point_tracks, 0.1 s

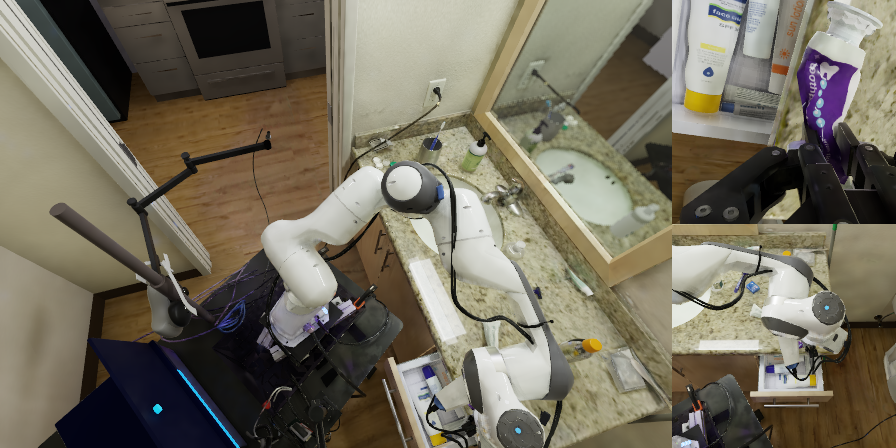R 371 479 799, 22 41 88, 83 -55 5, 21. Camera 996, 0 -53 -85
0: (491.0, 417.4, 0.693)
1: (474.3, 415.7, 0.798)
2: (487.1, 406.6, 0.800)

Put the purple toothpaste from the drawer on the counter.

0: (517.5, 428.2, 0.680)
1: (500.4, 421.7, 0.786)
2: (506.9, 417.1, 0.787)
